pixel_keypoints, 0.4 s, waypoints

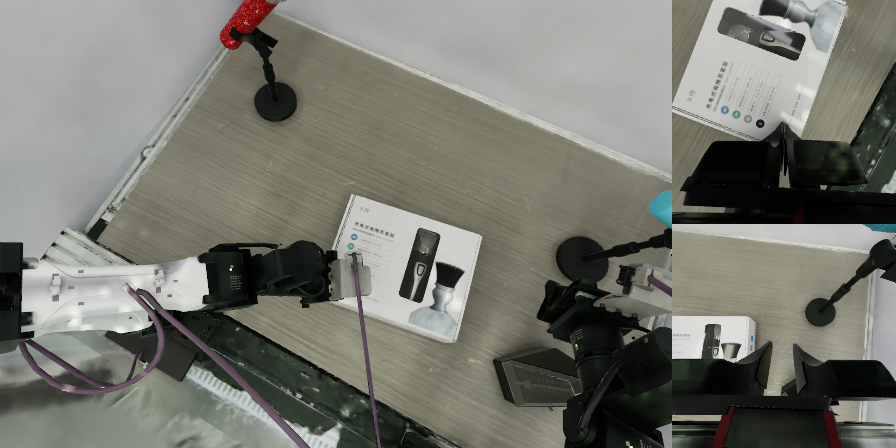R 360 106 572, 27 -65 71, 95 30 -8, 36. L 11 113 680, 78 16 61, 2 96 -27, 0. Camera 770, -1 -26 -97

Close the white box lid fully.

R743705500 L454585511508597511508581511
